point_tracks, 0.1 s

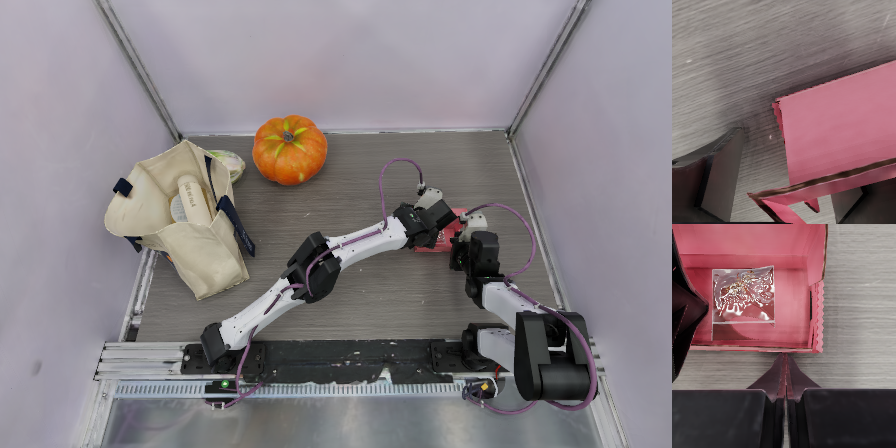R 330 74 1025, -2 -41 91, 100 -4 0, 0. L 224 28 1065, 19 -15 97, 95 27 -14, 65. Camera 962, -2 -50 -87
0: (469.5, 273.4, 0.916)
1: (451.0, 250.5, 1.025)
2: (458.2, 250.3, 1.025)
10: (414.3, 242.1, 0.949)
11: (428.0, 237.8, 1.059)
12: (399.1, 229.8, 1.071)

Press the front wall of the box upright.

0: (469.5, 272.8, 0.916)
1: (451.1, 249.5, 1.025)
2: (458.3, 249.3, 1.025)
10: (412.7, 244.1, 0.954)
11: (425.7, 240.4, 1.066)
12: (397.3, 231.8, 1.077)
